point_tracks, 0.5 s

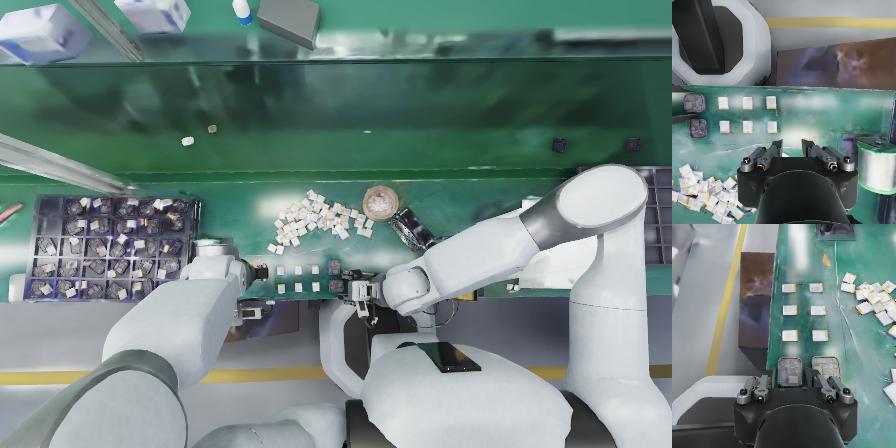R 3 177 903, -49 13 86, -6 -99 11, 44. L -200 124 819, 0 11 99, -100 6 -1, 28. Camera 931, 0 -11 -99
0: (360.5, 288.1, 0.800)
1: (337.6, 297.5, 0.900)
2: (336.3, 274.7, 0.907)
10: (245.8, 274.3, 0.700)
11: (249.5, 272.5, 0.819)
12: (268.2, 271.4, 0.819)

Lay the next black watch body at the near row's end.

0: (360.0, 287.2, 0.798)
1: (337.1, 296.7, 0.898)
2: (335.7, 273.8, 0.905)
10: (245.9, 274.3, 0.700)
11: (249.6, 272.4, 0.819)
12: (268.3, 271.3, 0.819)
